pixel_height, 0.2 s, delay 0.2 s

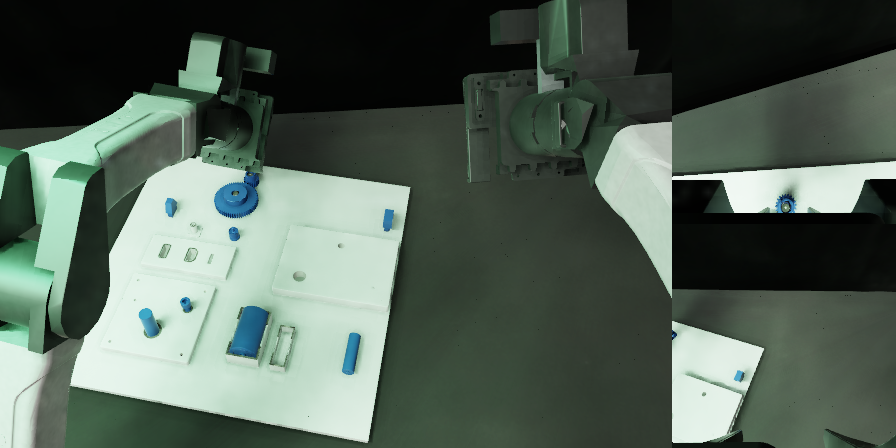R 181 502 478, -10 69 71, 99 2 13, 70. L -123 660 636, 18 73 67, 97 -1 -25, 32. Camera 717, 0 78 63, 100 0 0

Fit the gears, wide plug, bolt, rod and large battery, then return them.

R506169215500500500499 L246167053499500500501
